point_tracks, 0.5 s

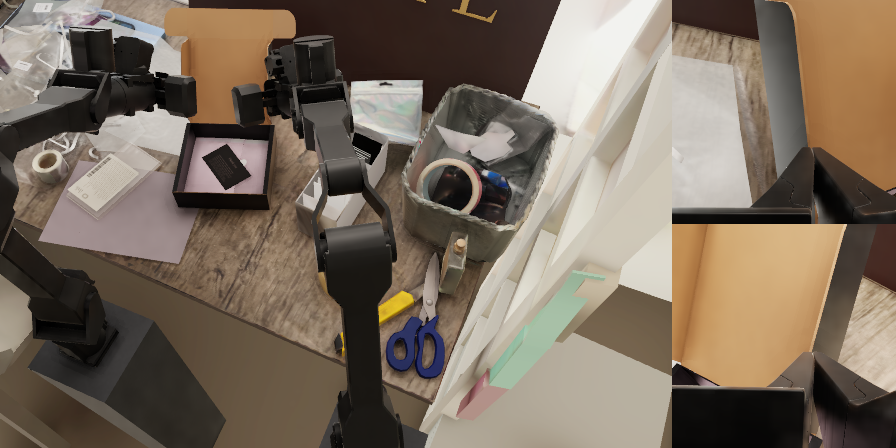R -109 -230 1000, -49 -36 79, 87 -28 41, 0. L -275 -238 1008, 45 -32 84, 89 21 -39, 0. Camera 882, 0 -51 -86
0: (303.7, 103.4, 0.905)
1: (266.9, 90.4, 0.996)
2: (277.6, 88.3, 1.004)
10: (124.2, 95.5, 0.907)
11: (180.9, 86.6, 1.004)
12: (171.7, 85.2, 1.012)

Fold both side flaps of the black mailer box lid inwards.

0: (311.1, 98.4, 0.908)
1: (274.2, 83.9, 0.998)
2: (284.8, 81.8, 1.006)
10: (114.4, 86.7, 0.902)
11: (172.0, 80.6, 1.001)
12: (162.9, 79.6, 1.008)
